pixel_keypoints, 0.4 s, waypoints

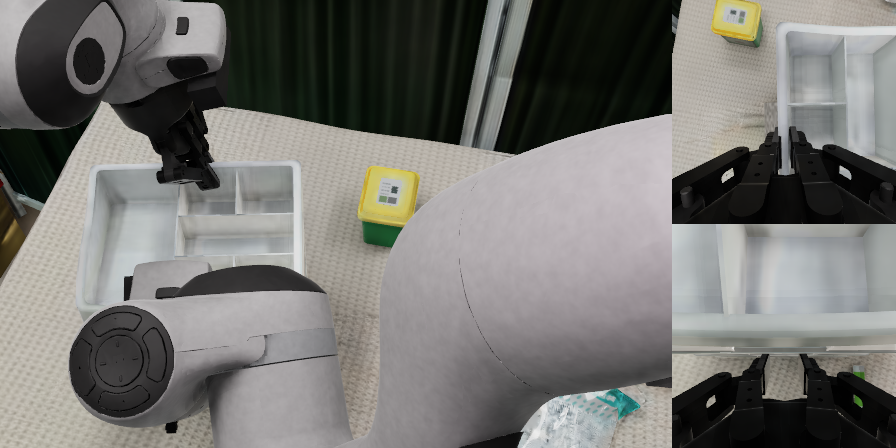R -136 151 805, -1 20 98, 100 -3 1, 27. L -136 -55 804, 25 53 81, 3 83 -56, 7. Camera 869, 0 -57 -82

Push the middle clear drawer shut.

R342770469342757475389755475 L295256446350416441354352462
